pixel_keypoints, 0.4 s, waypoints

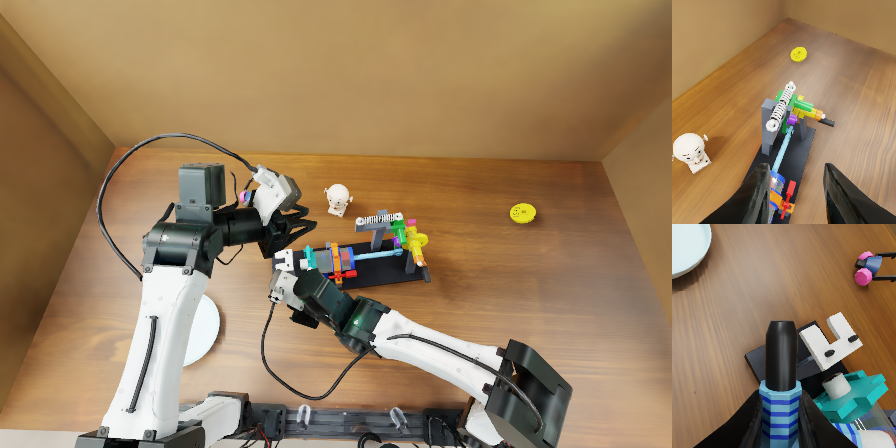R -93 145 765, -58 -10 81, 41 -90 18, 20. L -54 -9 616, 83 -11 54, 44 72 -53, 31. Camera 895, 0 -49 -87

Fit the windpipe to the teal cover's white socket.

R529586494488548476493529455 L404504500475506502465479498
